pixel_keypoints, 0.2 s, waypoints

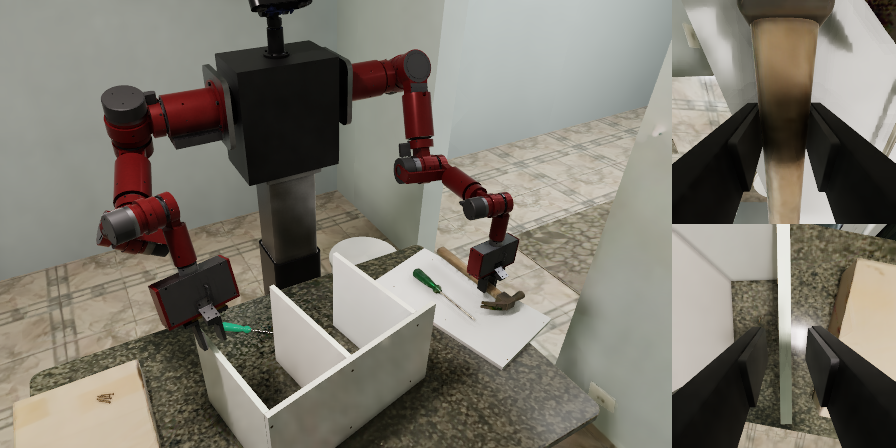R -247 225 1008, 21 92 32, -77 36 -53, 30. L 441 177 1488, -1 85 53, -84 28 -46, 29. Camera 1039, 0 -83 -56

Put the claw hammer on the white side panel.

R358589500388659502364679498 L658545505648596510653593501
